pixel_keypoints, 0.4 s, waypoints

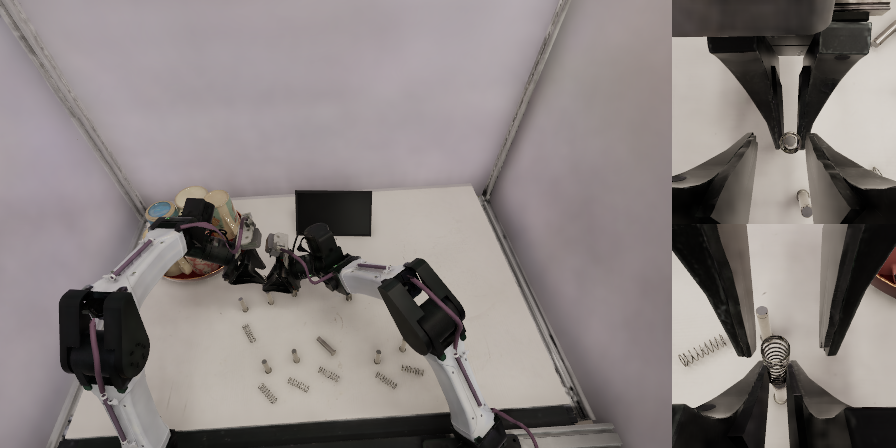R -175 151 892, -96 22 16, -6 -73 68, 14. L -181 117 862, 85 30 43, 6 75 -66, 37. Camera 859, -3 -66 -75

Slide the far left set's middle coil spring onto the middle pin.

R476575500431594505432584495 L378558505425589509427566501
